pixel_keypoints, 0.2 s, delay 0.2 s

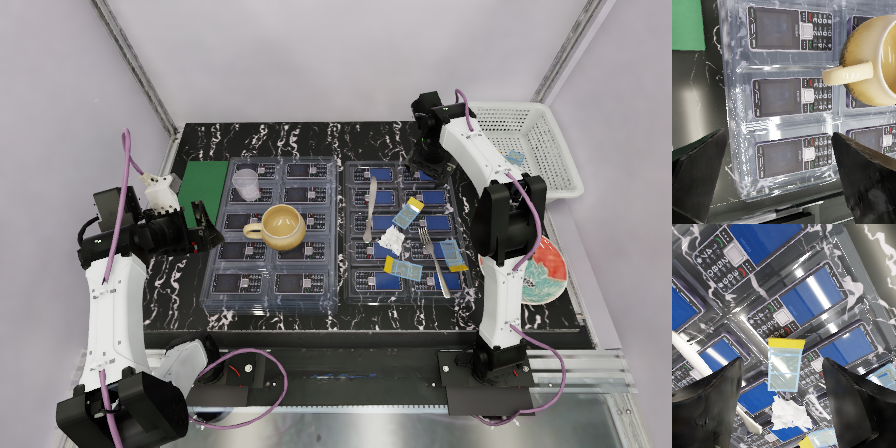R 238 -122 927, 23 20 95, 81 50 -30, 62. L -293 32 772, 28 -20 94, 94 -13 -31, 84. Camera 856, -2 -51 -86

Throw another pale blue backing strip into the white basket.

R586414492572428495601454489 L327545500387518500349526500
